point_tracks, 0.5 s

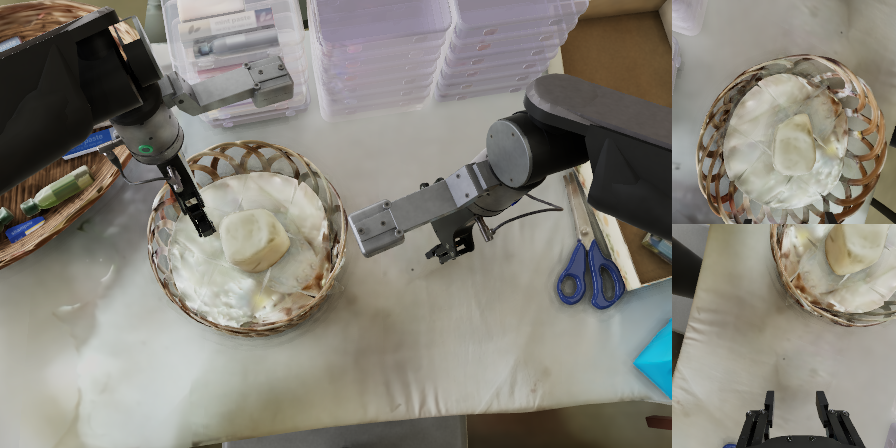R 108 10 857, -24 31 92, -35 -91 21, 40. L -170 -27 881, 10 43 90, 42 80 -43, 70. Camera 1042, 0 -22 -98
0: (470.0, 198.2, 0.747)
1: (437.6, 256.2, 0.851)
2: (418.6, 209.8, 0.864)
10: (164.3, 150.3, 0.773)
11: (208.2, 231.6, 0.862)
12: (182.8, 173.2, 0.900)

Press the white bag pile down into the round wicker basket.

done
